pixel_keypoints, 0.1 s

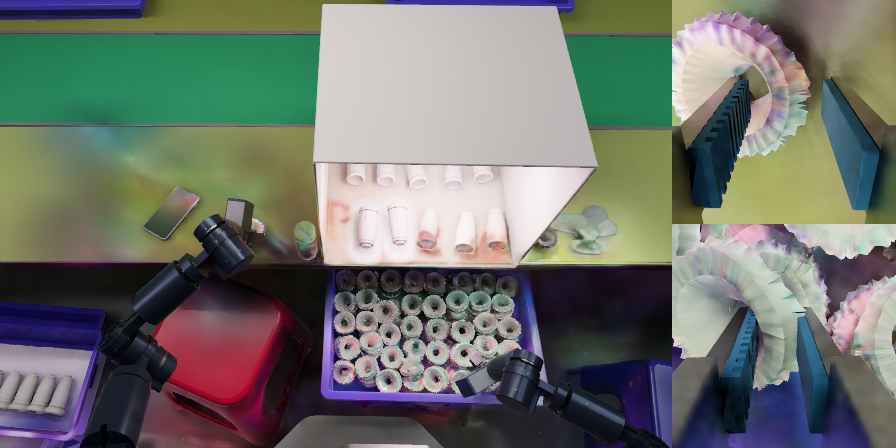R 360 410 1298, -13 41 90, 88 -37 29, 16. L -219 38 1247, 8 10 99, -13 99 -9, 30. Camera 1158, -1 -46 -89

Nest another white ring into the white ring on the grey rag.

R655716483634728486640724483 L397520475410539478412513477
